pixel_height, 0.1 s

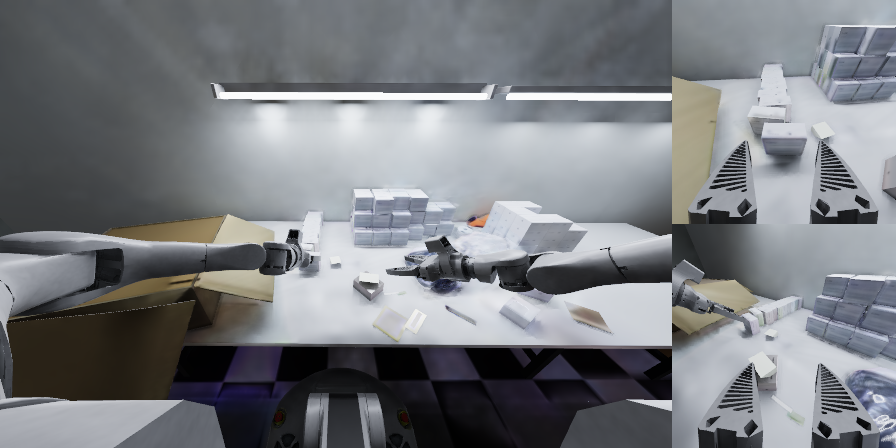R 240 503 557, -54 54 64, 77 1 64, 107. L -132 546 650, 9 64 76, 99 0 -11, 119. Base. Camera 654, 0 50 86, 100 0 0

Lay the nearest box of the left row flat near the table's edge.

R398264152501500500501 L305257108500500500501 B500500500
